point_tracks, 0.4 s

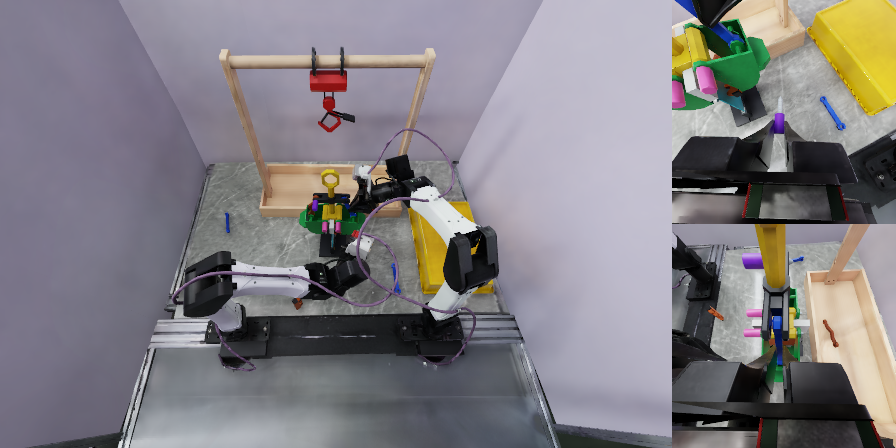R 49 -54 904, -92 18 35, 4 -84 53, 9. L 63 107 894, 39 -46 80, 89 41 -20, 15. Camera 968, 0 -53 -85
0: (387.9, 199.7, 0.862)
1: (351.2, 211.0, 0.897)
2: (351.3, 203.8, 0.912)
10: (341.8, 280.6, 0.798)
11: (360.8, 259.8, 0.891)
12: (350.7, 255.0, 0.898)

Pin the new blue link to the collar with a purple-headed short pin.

0: (389.5, 200.2, 0.860)
1: (352.0, 209.2, 0.892)
2: (352.1, 204.1, 0.902)
10: (342.5, 260.6, 0.722)
11: (349.6, 231.4, 0.815)
12: (342.7, 230.8, 0.816)
